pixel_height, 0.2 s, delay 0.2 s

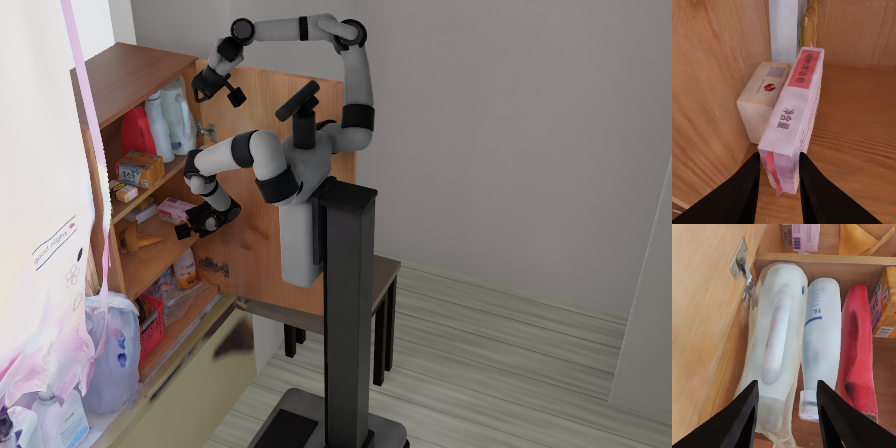R -379 1039 2160, -44 81 38, -47 15 -87, 38. L -467 1484 2217, -67 27 69, -20 -96 18, 26. Camera 1545, 0 56 83, 100 0 0

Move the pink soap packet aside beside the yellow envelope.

R202096507500500500501 L184230064504492505486
